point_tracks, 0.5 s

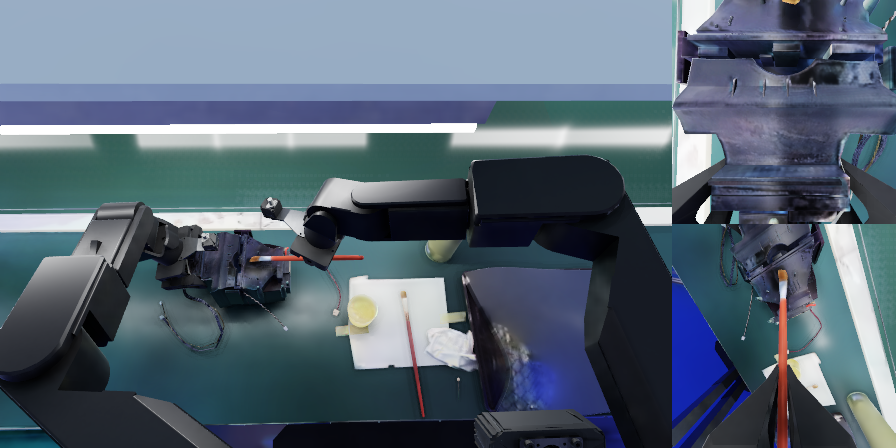R -44 62 760, -24 52 82, 39 -73 57, 8. L -276 90 889, 41 42 81, 3 88 -47, 77. Camera 896, 4 -47 -88
0: (325.7, 223.6, 0.661)
1: (307.8, 264.8, 0.752)
2: (314.4, 252.6, 0.768)
10: (160.3, 245.9, 0.792)
11: (200.7, 289.8, 0.867)
12: (205.9, 246.3, 0.912)

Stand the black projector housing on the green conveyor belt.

0: (325.4, 227.0, 0.666)
1: (309.4, 265.3, 0.760)
2: (313.9, 256.5, 0.772)
10: (161.7, 244.8, 0.795)
11: (202.5, 279.3, 0.879)
12: (205.5, 254.2, 0.906)
